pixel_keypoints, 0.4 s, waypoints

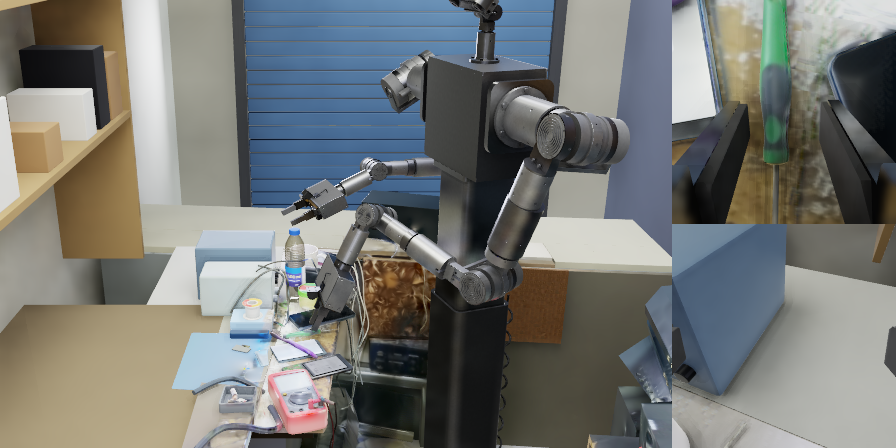R -133 -22 2314, -87 45 -18, -36 -34 87, 80. L -53 242 1941, -42 88 23, -18 -33 93, 27. Camera 927, 0 -94 -34

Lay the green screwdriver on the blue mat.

R490461500460497500450480500 L499588500477646498480656502
